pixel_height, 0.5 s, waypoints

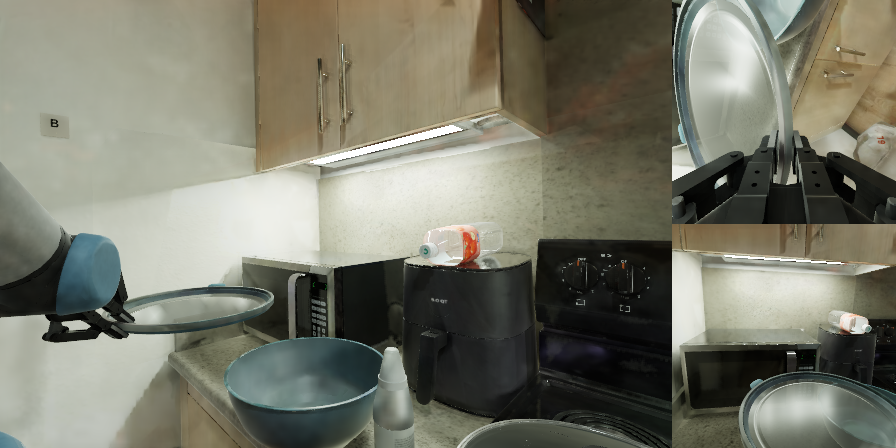R -352 154 525, 28 71 65, -26 71 -66, 11. Camera 381, 0 0 100, 100 2 0

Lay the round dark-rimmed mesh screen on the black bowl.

R211361169500563500489
